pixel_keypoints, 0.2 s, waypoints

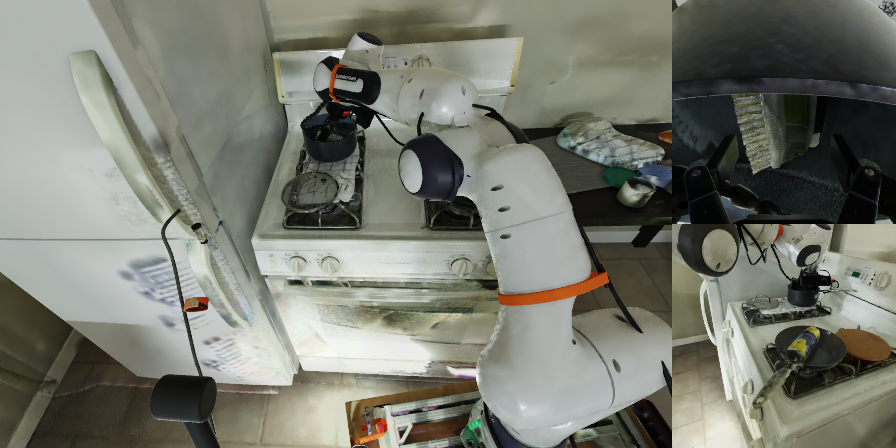R -37 -268 1111, -35 54 77, -31 71 -63, 74. Camera 700, -9 -68 -72

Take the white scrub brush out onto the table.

R500338511492366513481395511
